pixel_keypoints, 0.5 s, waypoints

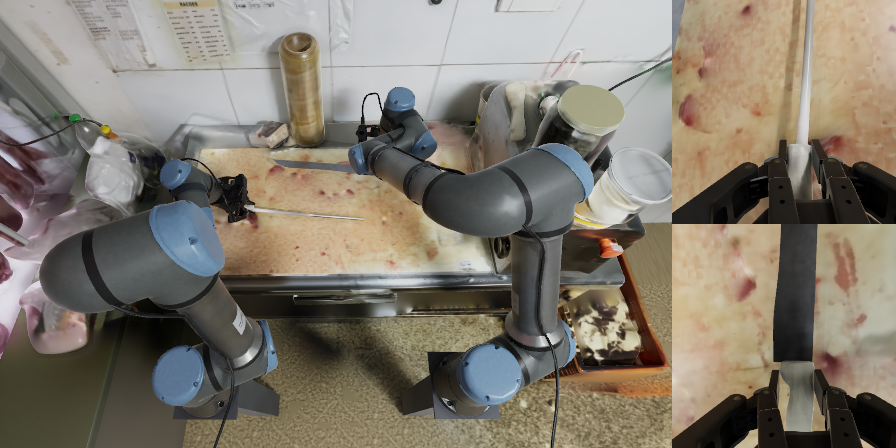R 144 -181 1256, -8 47 88, 2 -88 47, 34. L -269 -50 1192, 41 23 88, 1 97 -26, 25. Camera 1092, -2 -48 -88

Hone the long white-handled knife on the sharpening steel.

R545391511541429516541422503 L394461513419487511418478507
